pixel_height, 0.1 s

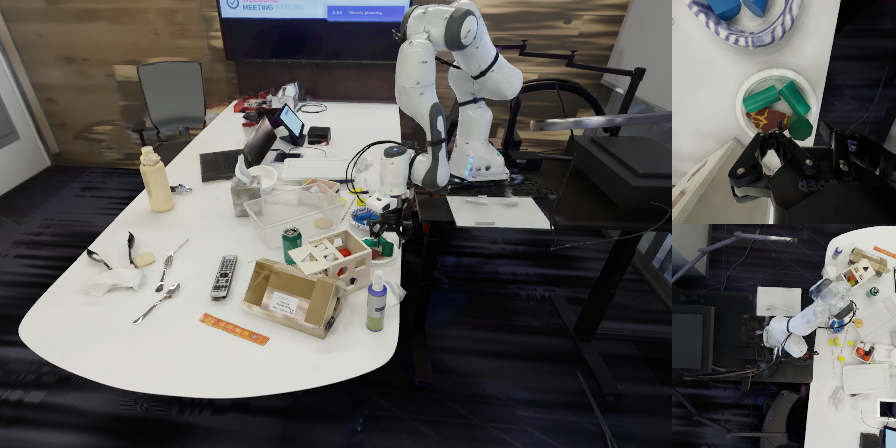R 179 795 1072, 1 100 -1, 99 -1 -11, 66. Camera 838, 0 55 84, 100 0 0

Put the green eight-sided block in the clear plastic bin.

R388247037501500501460
